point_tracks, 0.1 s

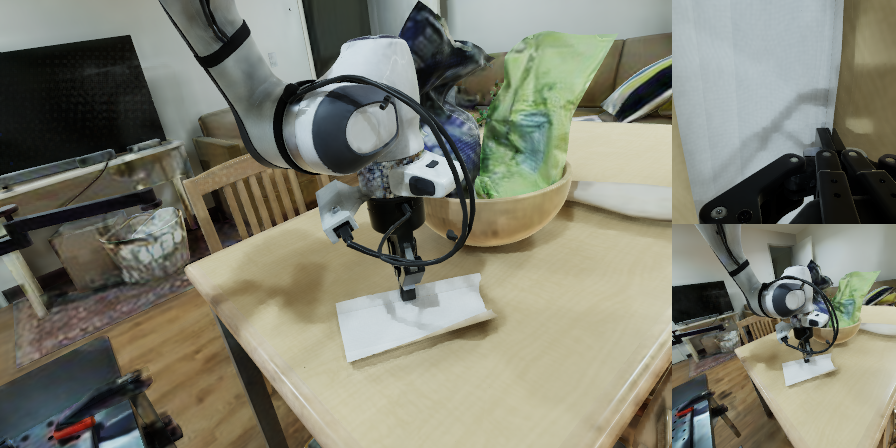R 106 101 572, 18 89 42, -11 -41 91, 2. Camera 385, -17 -89 -43
0: (397.9, 219.8, 0.521)
1: (409.4, 295.8, 0.562)
2: (405.3, 287.3, 0.582)

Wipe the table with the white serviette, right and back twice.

0: (378.6, 213.6, 0.547)
1: (389.8, 286.4, 0.589)
2: (387.2, 279.3, 0.607)
